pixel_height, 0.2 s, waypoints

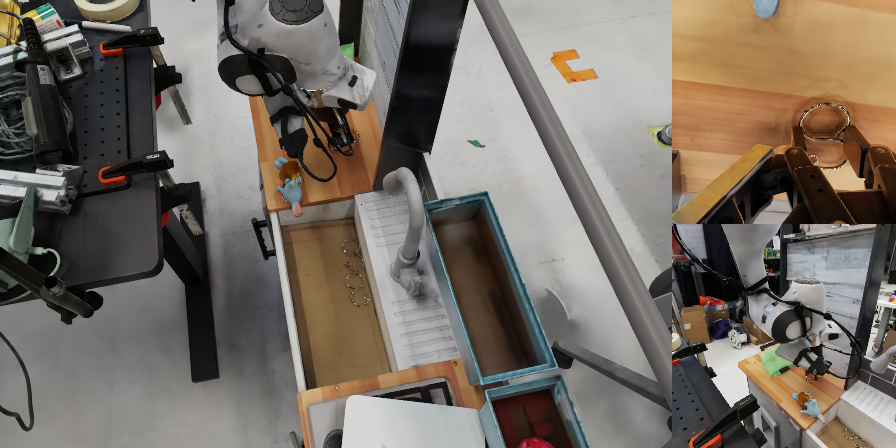R 11 782 583, 19 98 10, -37 -2 93, 35. Camera 959, 0 89 45, 100 0 0

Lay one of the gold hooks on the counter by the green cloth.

R342141171498500500465
